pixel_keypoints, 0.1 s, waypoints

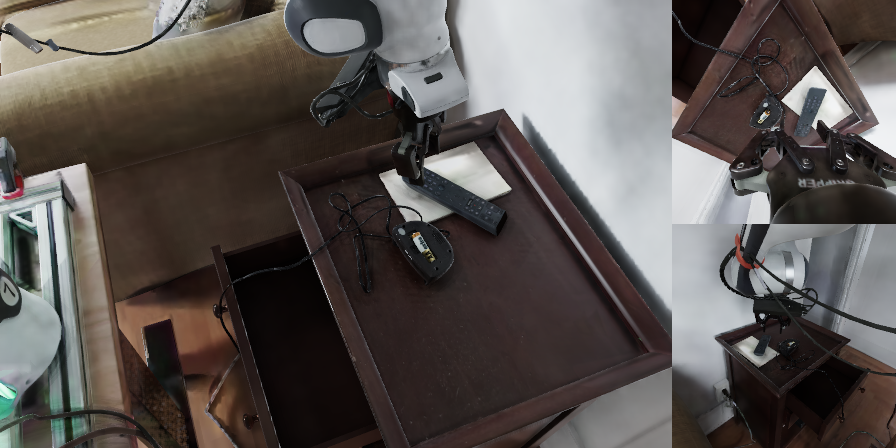R 130 -88 844, 18 59 78, 43 -76 48, 61. Camera 1026, 0 -55 -83

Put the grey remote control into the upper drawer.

R589298553581419544605366544
